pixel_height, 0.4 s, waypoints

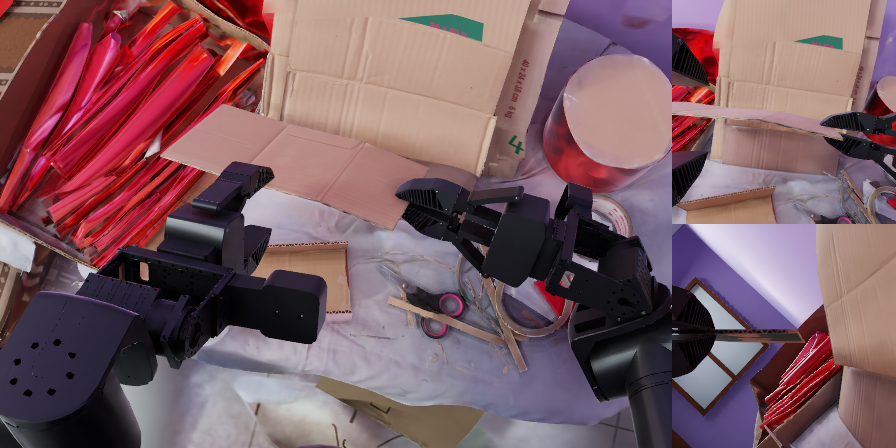R 75 972 231, -93 6 37, -24 68 -69, 3. L -75 905 209, 31 76 56, -7 61 -79, 54. Camera 1177, 0 98 20, 100 0 0

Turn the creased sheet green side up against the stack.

R407199206494502502497 L266201270501503506499
